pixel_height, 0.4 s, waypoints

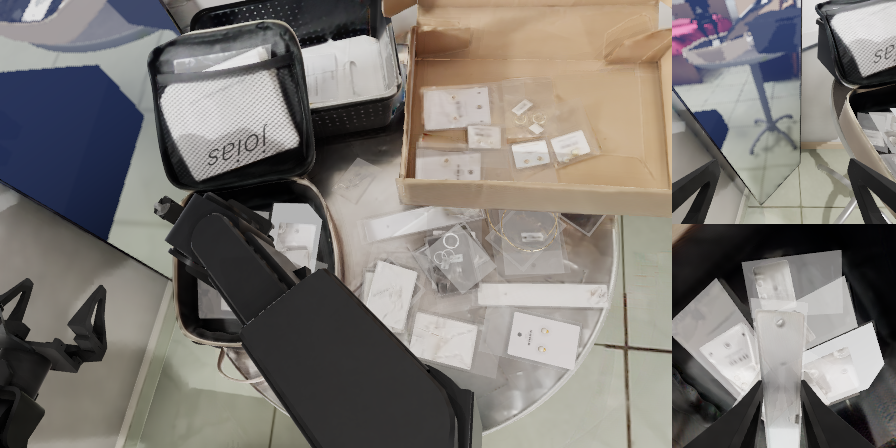R -207 693 176, 0 100 7, 53 -6 85, 29. L -432 633 126, 10 38 92, 99 1 -11, 99. Camera 750, -12 95 30, 99 13 0

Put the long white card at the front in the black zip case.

R245264042500499500494
